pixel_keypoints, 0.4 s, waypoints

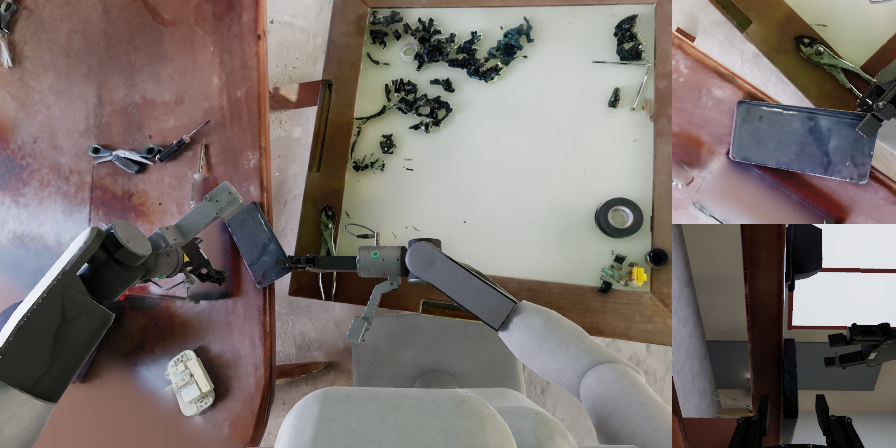R -93 75 894, -98 1 21, -21 -22 -95, 39. L -229 60 858, 19 6 98, 63 76 -17, 70. Camera 977, -21 -22 -95

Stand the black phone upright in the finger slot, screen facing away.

R508560503451562500442556507 L338551497388579498358521497
